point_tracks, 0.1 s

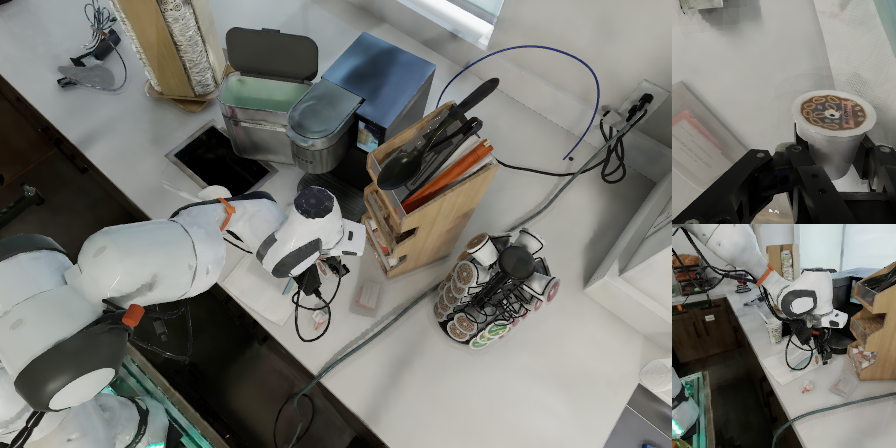R -13 98 1081, 8 40 91, -59 -72 36, 34. Camera 1056, 0 -46 -89
0: (325.9, 246.7, 0.972)
1: (337.4, 272.1, 1.071)
2: (324.5, 255.6, 1.091)

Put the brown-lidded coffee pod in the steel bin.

0: (326.5, 245.7, 0.971)
1: (333.5, 266.2, 1.077)
2: (328.6, 260.0, 1.084)
